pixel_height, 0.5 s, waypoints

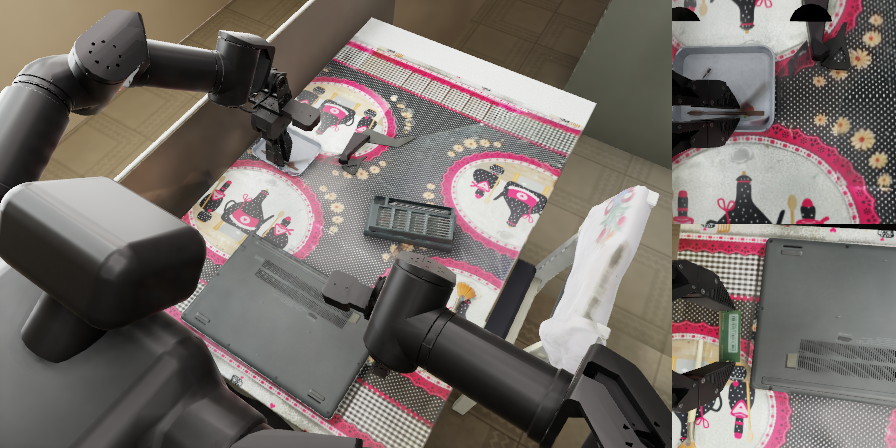R 101 878 274, 1 100 0, 44 0 90, 69. L -134 915 758, 3 100 4, -56 5 -83, 13. Camera 933, 0 85 53, 100 0 0

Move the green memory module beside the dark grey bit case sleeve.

R369274058500566500490 L281159018500500500501
